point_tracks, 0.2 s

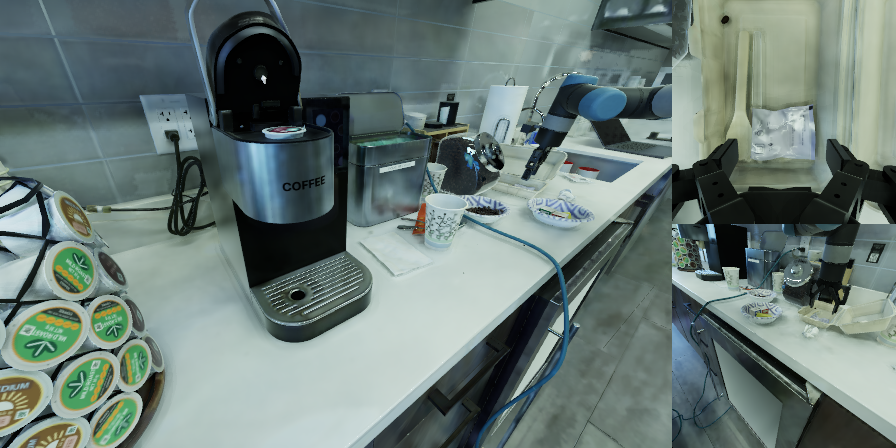R 666 -170 926, -10 82 56, 73 -32 61, 76. Camera 353, 0 -88 -48
0: (548.2, 140.0, 0.859)
1: (525.1, 177.8, 0.897)
2: (533.2, 171.8, 0.956)

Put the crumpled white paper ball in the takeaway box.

0: (578.1, 142.3, 0.815)
1: (557.0, 183.2, 0.846)
2: (563.5, 176.5, 0.905)
